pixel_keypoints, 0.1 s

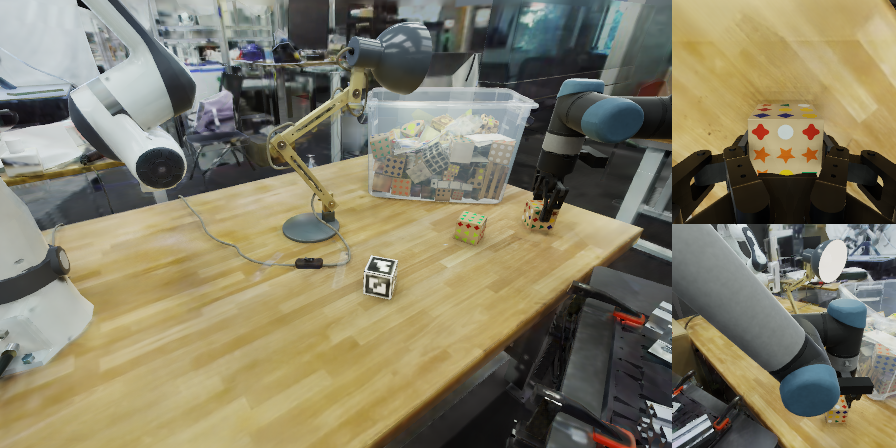R 517 -34 823, 1 87 49, -17 48 -86, 53. Camera 431, -2 -87 -49

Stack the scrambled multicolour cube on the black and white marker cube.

R721395484704460466709469507
